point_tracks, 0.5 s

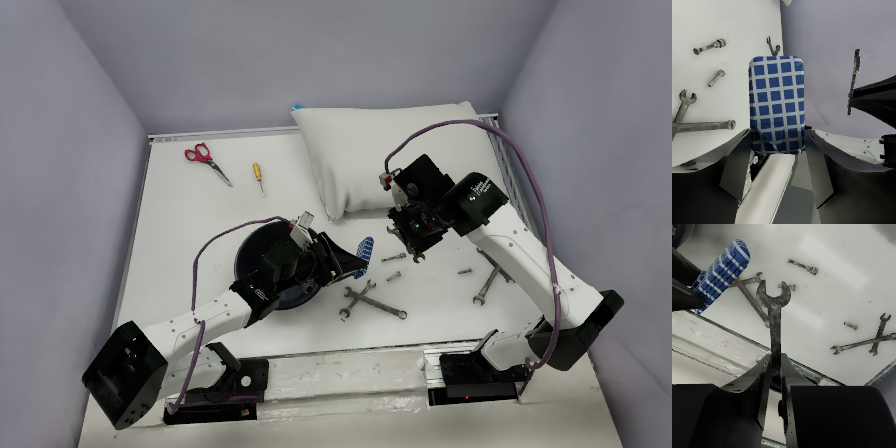R 156 44 788, -22 19 96, 82 -49 29, 10. L 41 92 852, 82 -30 49, 35 -41 -84, 53. Camera 969, -1 -47 -88
0: (438.7, 235.7, 0.673)
1: (405.6, 248.8, 0.784)
2: (416.7, 241.4, 0.793)
10: (308.3, 285.2, 0.794)
11: (360.5, 259.6, 0.822)
12: (348.0, 270.1, 0.883)

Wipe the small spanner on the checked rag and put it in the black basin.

0: (442.8, 234.9, 0.663)
1: (411.5, 245.7, 0.777)
2: (419.1, 240.8, 0.782)
10: (333.5, 280.7, 0.776)
11: (386.5, 263.7, 0.807)
12: (380.7, 267.3, 0.835)
